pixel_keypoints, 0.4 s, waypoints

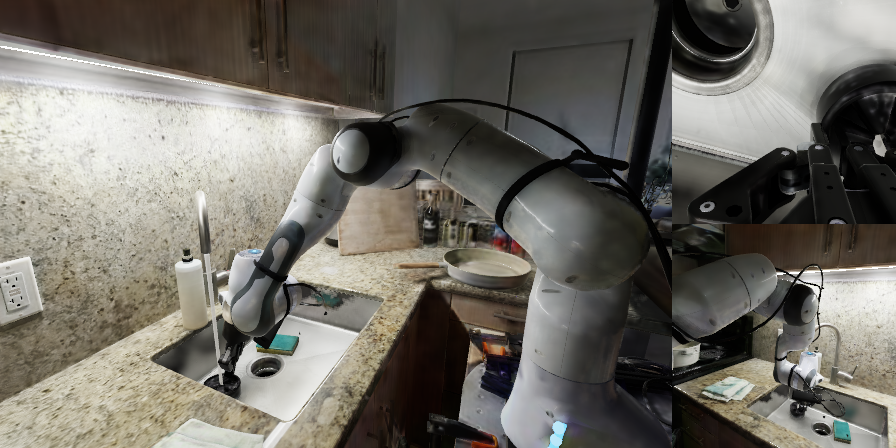R -280 387 860, -24 93 27, -13 24 -96, 9. Camera 474, -1 -97 -25

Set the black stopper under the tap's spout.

R404667516398719510395727520
